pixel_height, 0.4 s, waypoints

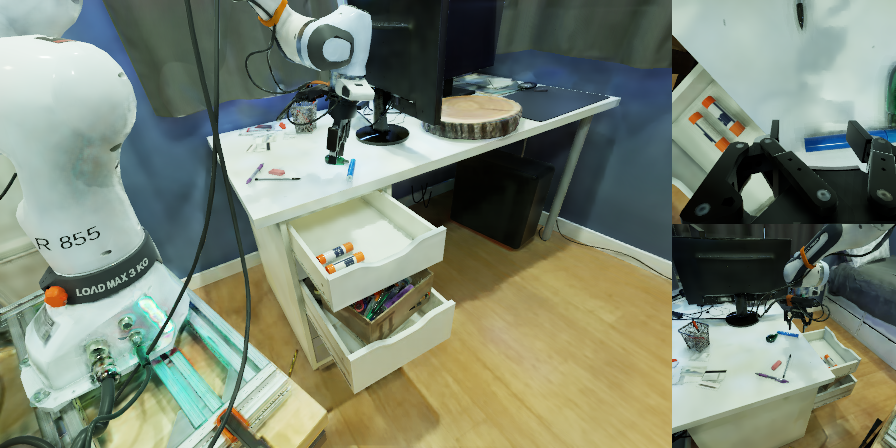R -31 362 850, -20 98 -3, 27 9 96, 68. Camera 432, -5 57 82, 100 9 0

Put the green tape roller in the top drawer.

R331144063500535476506
